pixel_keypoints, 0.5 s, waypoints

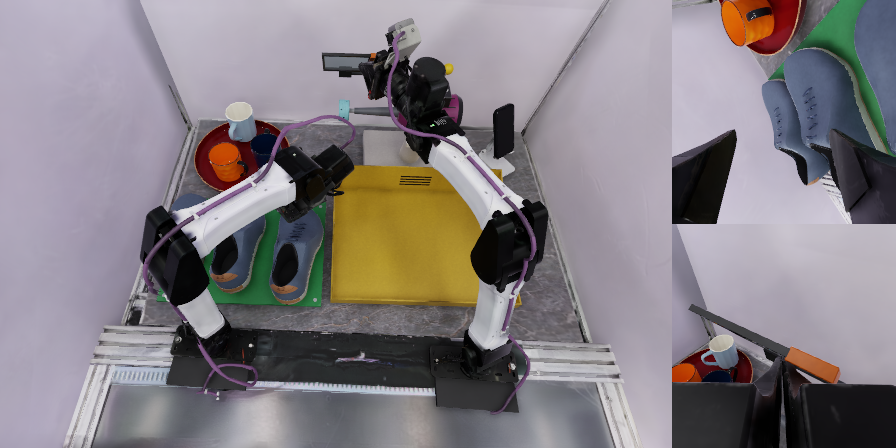R 61 -345 786, -53 -79 32, 84 -45 29, 0. L -144 -78 826, -38 -19 91, 42 84 35, 83. Camera 903, 2 -50 -86

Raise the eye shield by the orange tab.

R565304488530252492537247492 L451459500449480501425418499
